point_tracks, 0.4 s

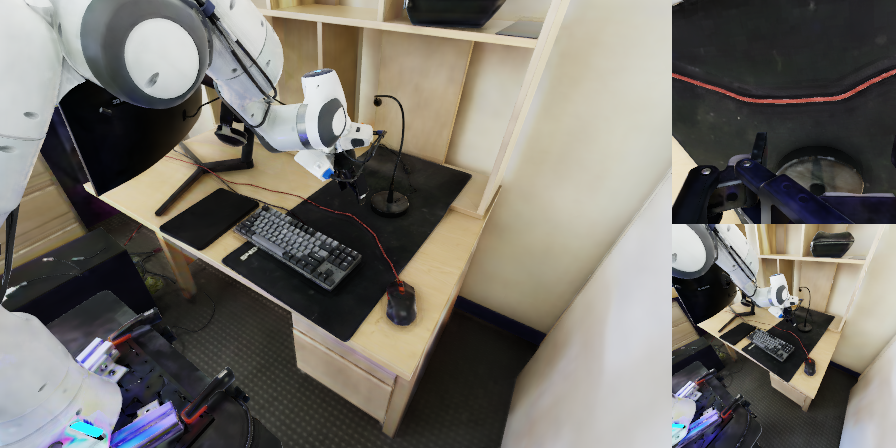R 46 -78 928, 25 71 66, -52 -48 71, 88. Camera 631, 1 -77 -63
0: (342.5, 160.7, 0.849)
1: (363.7, 204.8, 0.890)
2: (342.3, 188.6, 0.967)

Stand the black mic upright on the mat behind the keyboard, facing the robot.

0: (346.4, 158.2, 0.897)
1: (368.8, 200.1, 0.925)
2: (358.5, 182.3, 1.011)
